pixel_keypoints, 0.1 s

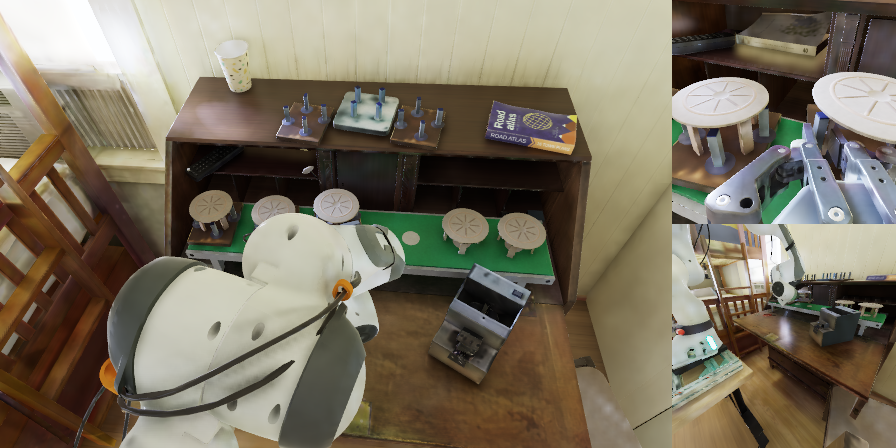R -37 -2 1028, -23 -57 79, 97 -22 12, 17. Camera 947, -4 -63 -77

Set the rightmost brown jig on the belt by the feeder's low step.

R497548490482501492490498490
